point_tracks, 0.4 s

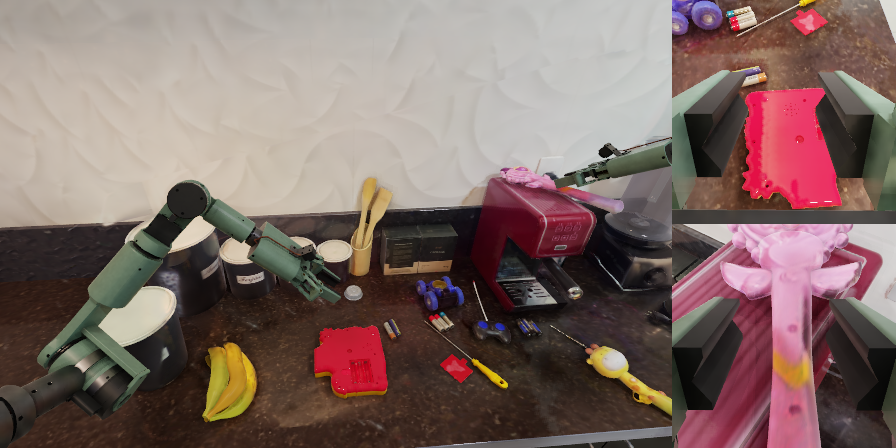R 575 -110 799, -48 17 86, 80 -32 51, 43. L -7 137 685, 75 56 35, 0 53 -85, 35. Base. Camera 690, -1 -85 -53
0: (626.5, 163.9, 0.696)
1: (560.4, 183.0, 0.783)
2: (571.3, 176.7, 0.815)
10: (287.7, 258.8, 0.644)
11: (332.7, 297.3, 0.662)
12: (333.0, 279.4, 0.709)
base: (0.000, 0.000, 0.000)

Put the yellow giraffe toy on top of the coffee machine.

0: (669.6, 170.5, 0.616)
1: (590.3, 191.6, 0.699)
2: (599.2, 182.0, 0.734)
10: (287.6, 258.9, 0.644)
11: (332.6, 297.2, 0.662)
12: (332.9, 279.6, 0.708)
base: (0.000, 0.000, 0.001)
